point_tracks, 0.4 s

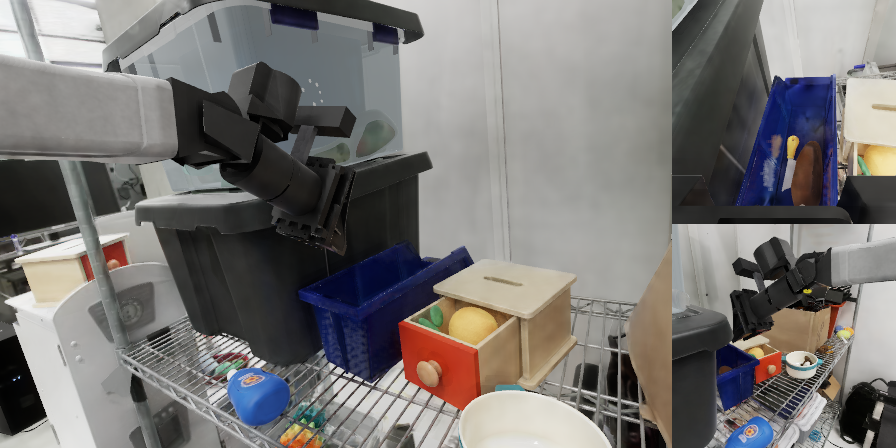R -9 31 498, 50 29 81, 80 19 -56, 34. Camera 345, -15 -97 -21
0: (273.2, 220.5, 0.400)
1: (314.3, 241.9, 0.513)
2: (345.4, 250.8, 0.483)

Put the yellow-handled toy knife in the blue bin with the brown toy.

0: (262.0, 215.5, 0.389)
1: (306.5, 241.7, 0.500)
2: (338.5, 249.2, 0.469)
